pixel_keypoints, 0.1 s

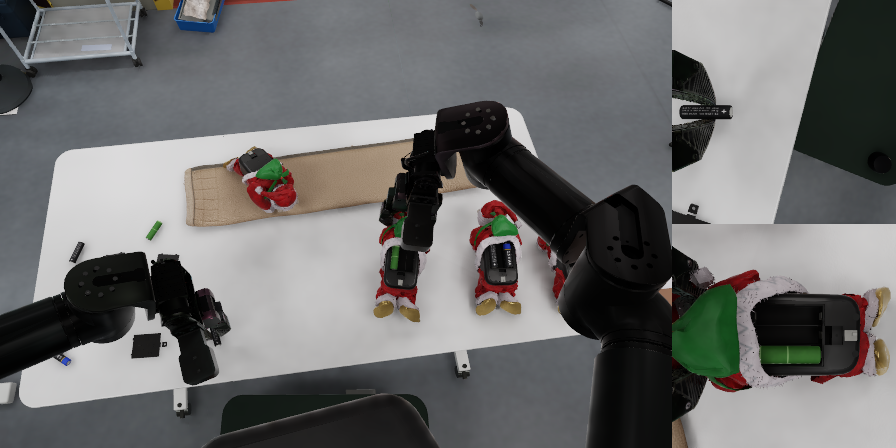R 144 4 917, -1 42 91, -99 -13 5, 48. L -245 220 870, 1 47 88, -93 33 -17, 13. Camera 922, 1 -41 -91

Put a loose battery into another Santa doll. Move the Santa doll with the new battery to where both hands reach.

R574468493569509495559504494 L362638500374666501384660499
